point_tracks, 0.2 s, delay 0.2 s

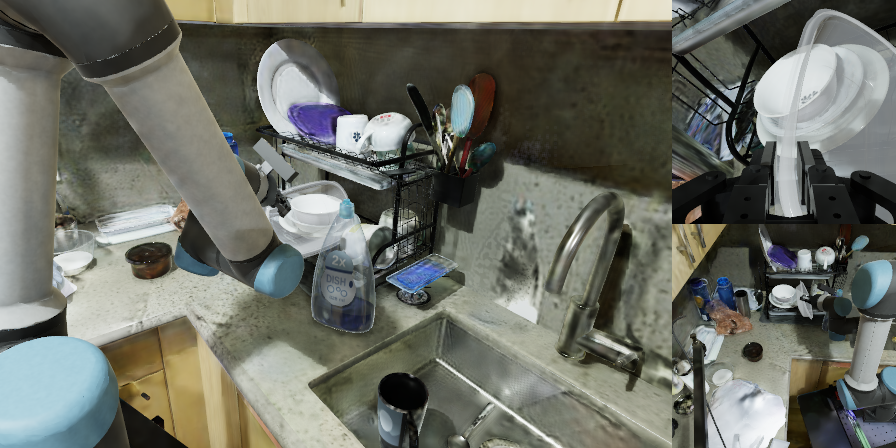R -126 -60 910, 20 6 98, 69 70 -18, 13. Camera 552, 3 -91 -41
0: (256.8, 188.3, 0.792)
1: (272.8, 191.0, 0.913)
2: (282.9, 201.4, 0.907)

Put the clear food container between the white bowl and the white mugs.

0: (299.2, 183.9, 0.842)
1: (310.4, 187.6, 0.962)
2: (316.3, 193.8, 0.959)
